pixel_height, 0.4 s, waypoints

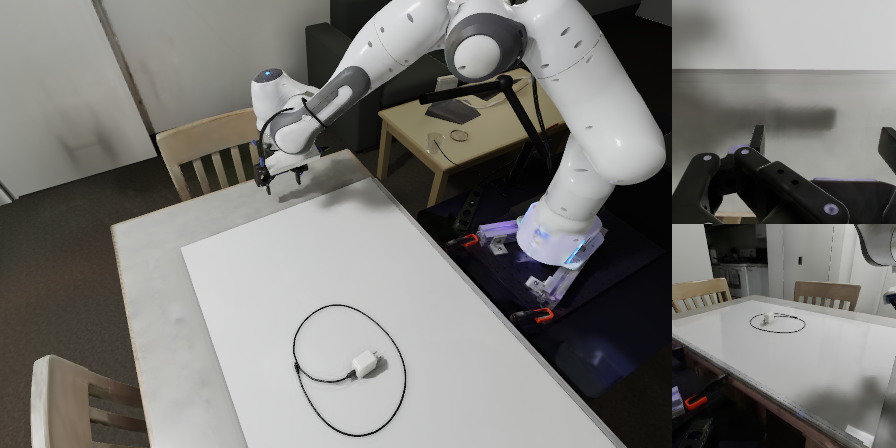R -150 744 820, 1 100 2, -89 1 -46, 88. Camera 788, 0 74 67, 100 0 0

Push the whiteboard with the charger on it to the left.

R279196011497499501499
